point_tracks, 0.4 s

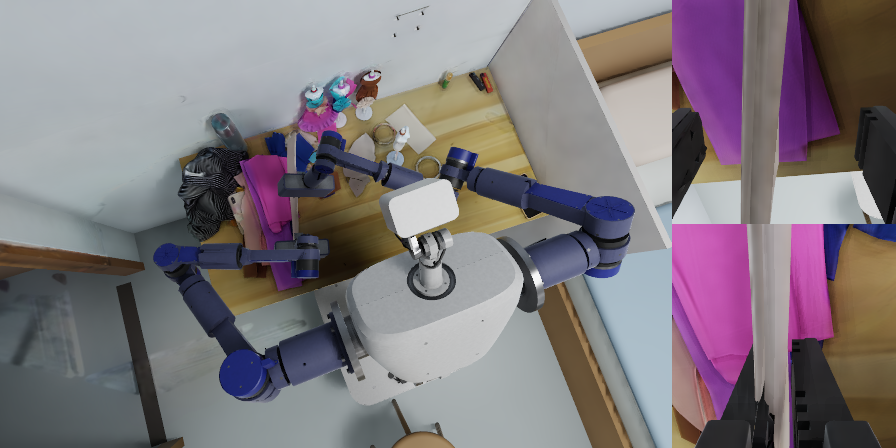R -124 -92 1247, -34 18 92, 94 -2 35, 5. L -118 94 1219, -18 19 97, 98 -5 19, 44. Camera 1359, 0 -18 -98
0: (307.1, 184.5, 1.136)
1: (293.1, 195.0, 1.243)
2: (300.6, 195.0, 1.251)
10: (301.6, 249.4, 1.103)
11: (308.3, 253.7, 1.225)
12: (287.7, 255.0, 1.213)

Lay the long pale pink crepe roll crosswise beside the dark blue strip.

0: (308.0, 183.8, 1.141)
1: (294.9, 194.3, 1.248)
2: (301.0, 194.3, 1.255)
10: (301.4, 249.7, 1.106)
11: (308.3, 253.9, 1.228)
12: (287.7, 255.1, 1.216)
